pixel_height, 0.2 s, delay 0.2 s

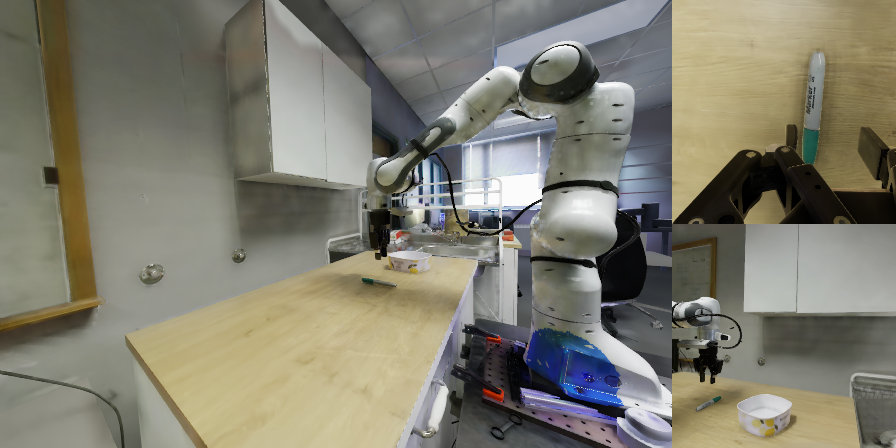R 160 172 809, 0 100 0, -56 1 -83, 51. Camera 286, 0 6 100, 100 4 0

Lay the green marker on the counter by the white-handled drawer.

R378274044500502500487
